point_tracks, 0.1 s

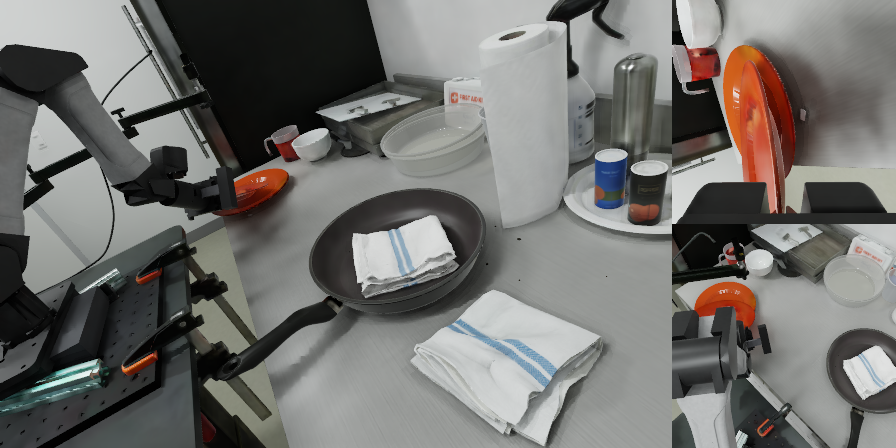R -327 -46 957, 30 5 95, 18 98 -11, 2. Camera 445, -33 -79 -51
0: (174.8, 200.8, 0.843)
1: (207.4, 201.7, 0.958)
2: (208.6, 210.0, 0.956)

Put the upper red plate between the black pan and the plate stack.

0: (173.6, 189.7, 0.841)
1: (204.9, 185.2, 0.955)
2: (206.8, 192.8, 0.956)
